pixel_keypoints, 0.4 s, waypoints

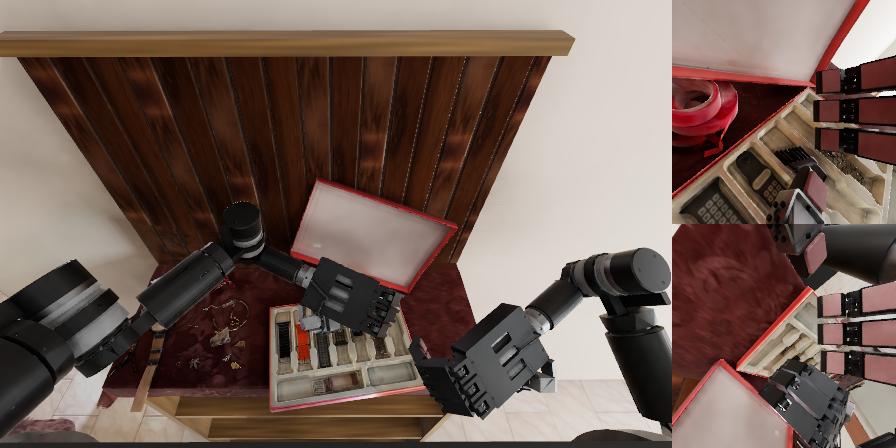R 221 292 626, -17 96 23, -98 -19 8, 44, tips -24 92 161, -32 134 162, -35 158 140, -32 177 114. L 59 222 752, 19 96 19, -95 23 -21, 38, tips -20 -99 156, -33 -137 154, -38 -157 129, -37 -174 102. Base. Camera 741, 0 -69 -73

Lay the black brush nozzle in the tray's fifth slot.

R628641500626727500597717499t500500500i500500500m500501501r500500500 L516570500512647499537634501t500500500i502494504m502494505r502494504 B500500500
